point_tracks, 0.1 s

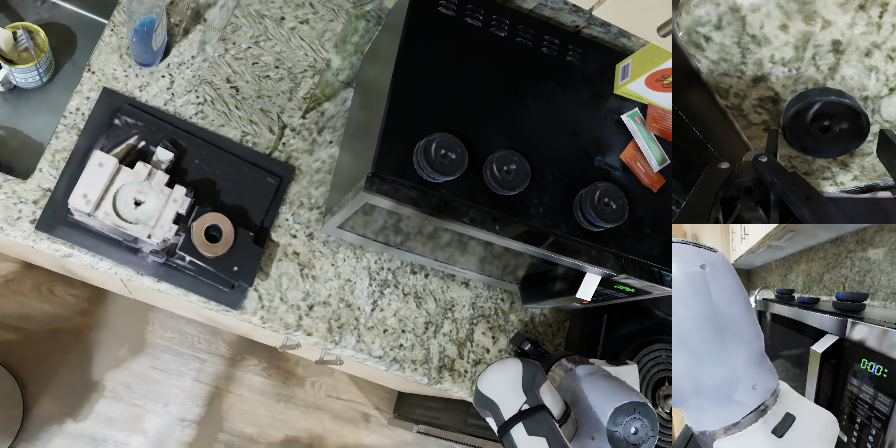R 347 228 1073, -1 -5 100, -76 -64 -4, 72. Camera 1006, 24 -21 -95
0: (560.9, 374.5, 0.953)
1: (554.6, 371.2, 1.075)
2: (515.1, 337.8, 1.071)

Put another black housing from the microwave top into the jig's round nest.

0: (567.4, 378.6, 0.936)
1: (560.1, 374.7, 1.058)
2: (520.1, 340.8, 1.054)
